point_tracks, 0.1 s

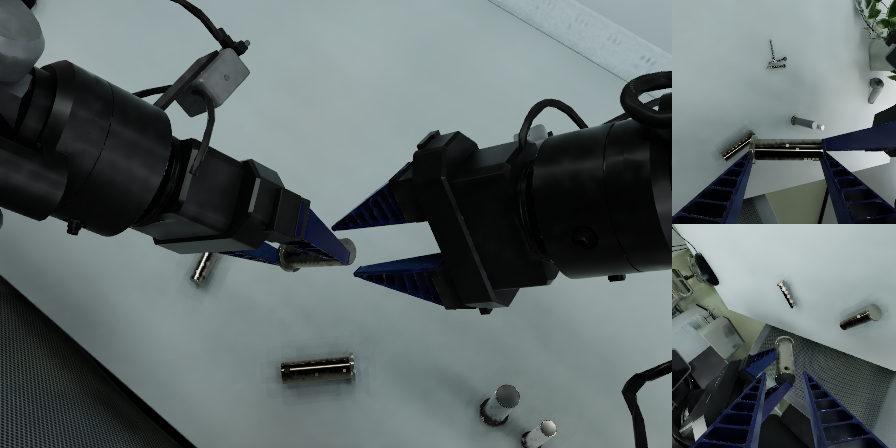R 16 17 581, -73 11 67, 41 86 31, 38. L -21 23 600, 70 30 65, 69 -7 -72, 66. Camera 717, 0 -42 -91
0: (499.7, 229.7, 0.501)
1: (341.0, 212.6, 0.572)
2: (372.8, 279.8, 0.590)
10: (177.7, 203.6, 0.522)
11: (348.9, 251.6, 0.569)
12: (272.7, 256.5, 0.631)

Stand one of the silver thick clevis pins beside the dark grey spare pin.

0: (480.2, 230.4, 0.511)
1: (326.0, 214.5, 0.582)
2: (358.6, 280.6, 0.601)
10: (177.6, 203.9, 0.522)
11: (343.4, 252.2, 0.573)
12: (277.1, 256.5, 0.627)
